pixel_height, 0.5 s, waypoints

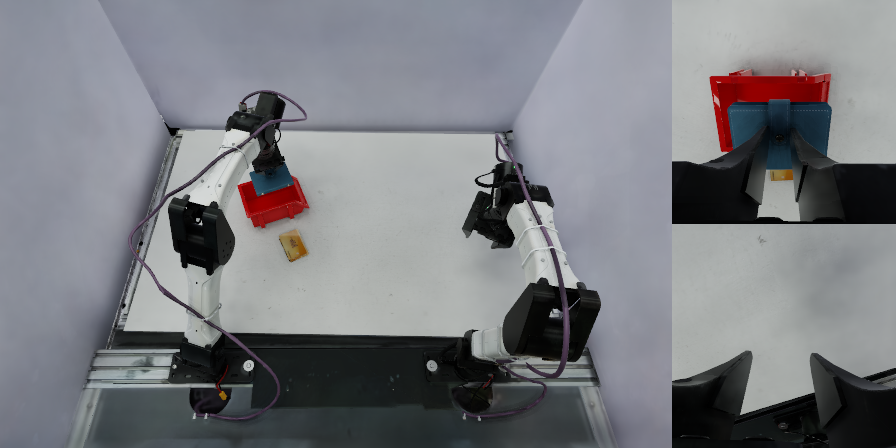R 362 808 445, 16 93 32, 89 0 -45, 60. L -185 785 646, -17 86 48, 93 -2 38, 20. Camera 946, 0 86 51, 100 0 0

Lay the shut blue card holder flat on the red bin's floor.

R482238138500500500501 L267172147496500502489
